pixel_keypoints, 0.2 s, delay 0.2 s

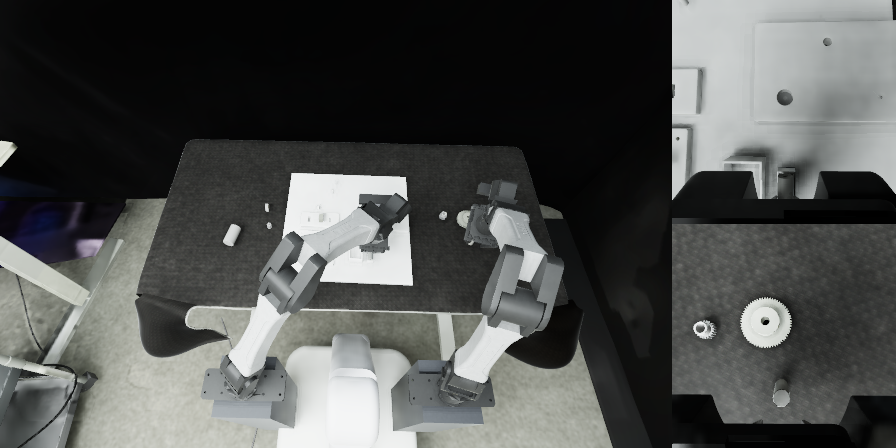R 395 55 1037, 14 13 98, 95 25 -17, 36. L 99 78 1049, 0 12 99, 100 5 0, 12. Camera 969, -1 -52 -85

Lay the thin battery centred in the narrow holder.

R650510506628512506651521505 L539537500538541500531540500
